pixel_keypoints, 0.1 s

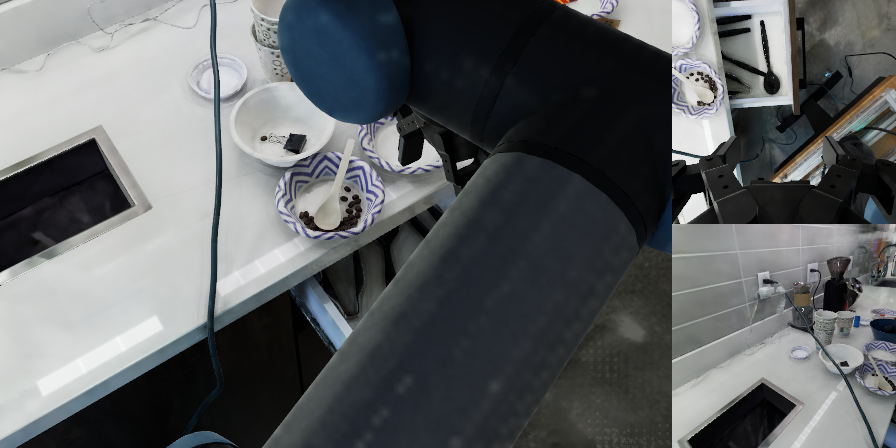R 88 -34 602, -1 57 82, 50 72 -49, 73. Camera 811, 0 -54 -84

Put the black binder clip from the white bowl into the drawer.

R564251628543358595565423624
